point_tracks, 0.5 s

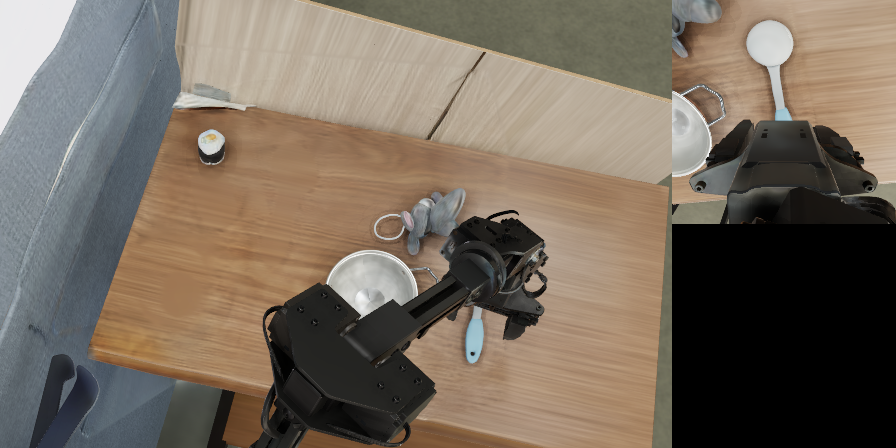R 151 94 875, -3 48 87, 94 31 -14, 54. Camera 883, 0 -42 -91
0: (507.4, 263.9, 0.770)
1: (448.7, 304.0, 0.880)
2: (518.2, 327.4, 0.870)

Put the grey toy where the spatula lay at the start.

0: (475.3, 202.3, 0.772)
1: (425.8, 237.2, 0.888)
2: (486.6, 278.8, 0.868)
